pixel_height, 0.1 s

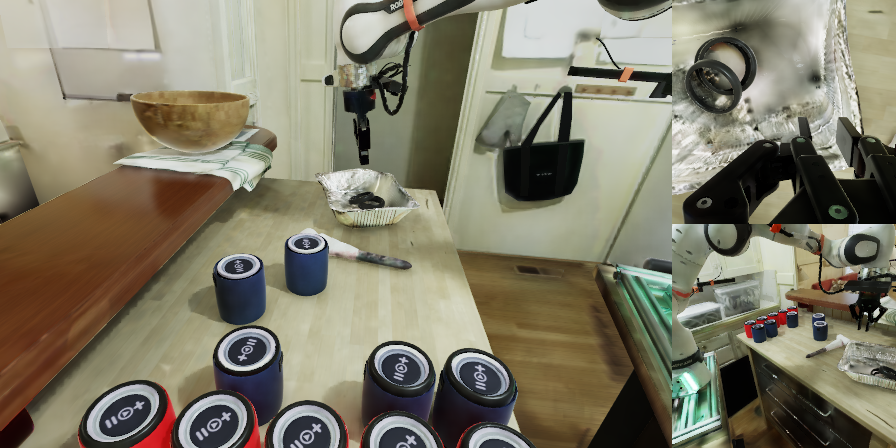R 79 258 873, 15 99 -1, 3 -1 -100, 23. Camera 440, 2 45 89, 100 -4 0

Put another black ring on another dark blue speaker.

R365158171498478502499
